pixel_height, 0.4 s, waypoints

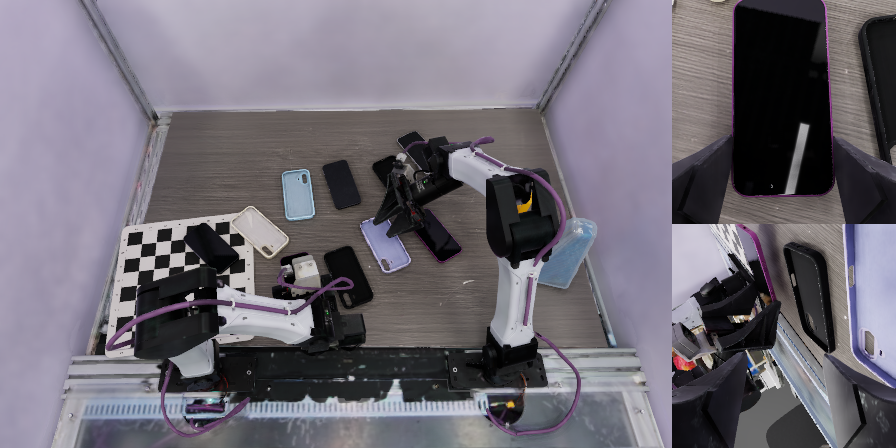R 94 858 472, -84 50 -21, 53 85 -7, 59. L -89 912 318, -21 56 80, 97 2 24, 72. Camera 953, -2 87 48, 100 2 0

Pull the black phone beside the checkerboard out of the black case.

R396221127500500500501 L304301021499500501518
